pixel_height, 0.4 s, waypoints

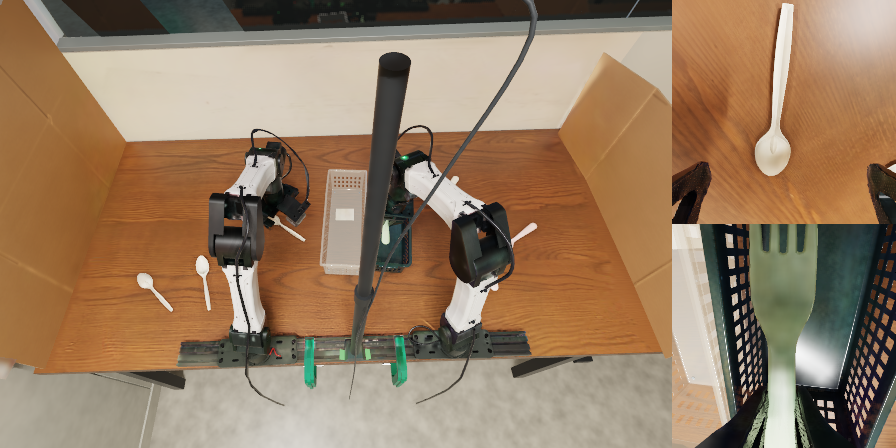R 130 857 516, -13 99 0, 99 13 -9, 16. L -182 902 569, -2 100 -1, -51 -2 -86, 92. Camera 985, -1 86 51, 100 1 0

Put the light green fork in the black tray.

R386222128500500500484 L279214084501501498500
